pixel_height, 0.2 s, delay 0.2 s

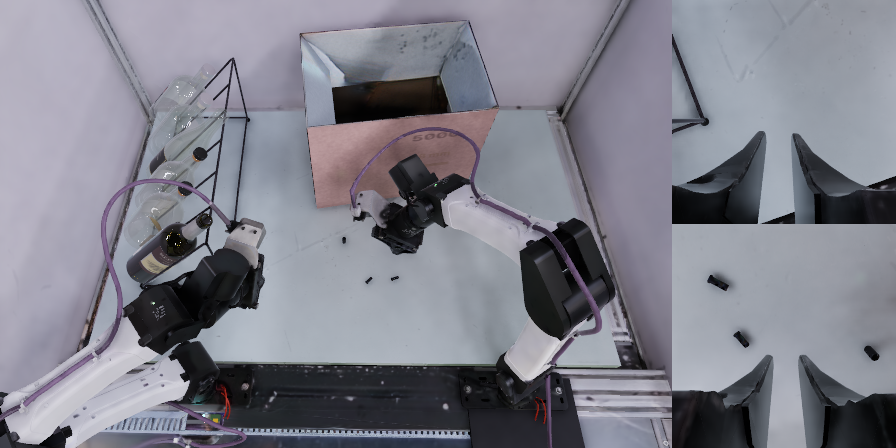R 104 878 465, -45 89 11, 21 -2 98, 20. L -174 797 357, 28 62 73, 94 -2 -35, 19. Camera 954, -2 86 51, 100 3 0

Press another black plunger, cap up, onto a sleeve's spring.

R395260061495477474501 L225286176485488506501
